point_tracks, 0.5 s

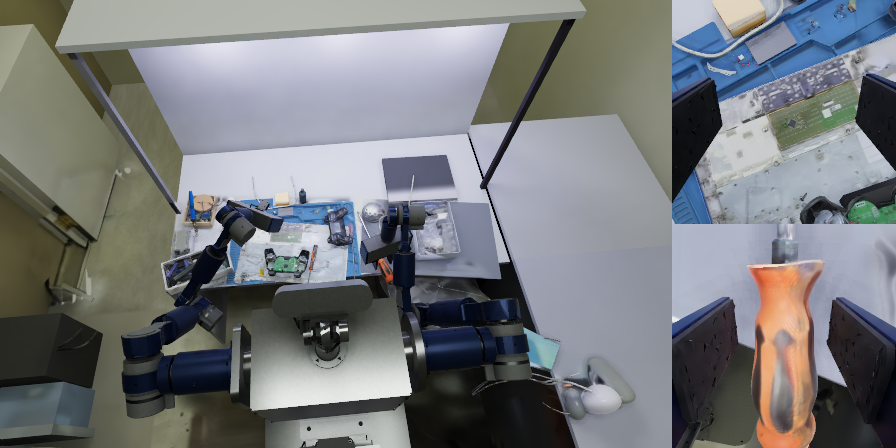R 156 129 1349, 1 50 86, 93 -33 18, 47. L -215 -21 1323, 23 1 97, 91 36 -22, 70. Camera 1258, -1 -50 -86
0: (385.5, 246.2, 1.245)
1: (373.2, 265.8, 1.343)
2: (391.1, 259.0, 1.355)
10: (255.4, 216.6, 1.206)
11: (282.7, 222.5, 1.313)
12: (259.1, 212.8, 1.332)

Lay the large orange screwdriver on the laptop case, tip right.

0: (386.4, 242.0, 1.221)
1: (379.5, 260.0, 1.322)
2: (386.5, 257.7, 1.326)
10: (255.4, 216.6, 1.206)
11: (282.7, 222.6, 1.313)
12: (259.0, 212.7, 1.332)
